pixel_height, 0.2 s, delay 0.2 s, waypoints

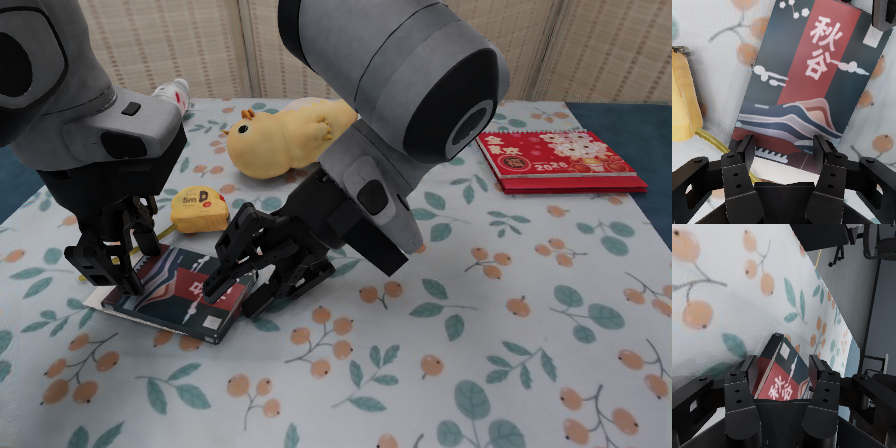R -106 320 250, -73 57 -36, -52 -82 -25, 47. L -229 325 300, 0 100 0, 2 0 -100, 52. Camera 357, -1 66 75, 100 1 0

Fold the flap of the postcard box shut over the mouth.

R250284067500500500500 L130245062500500500501
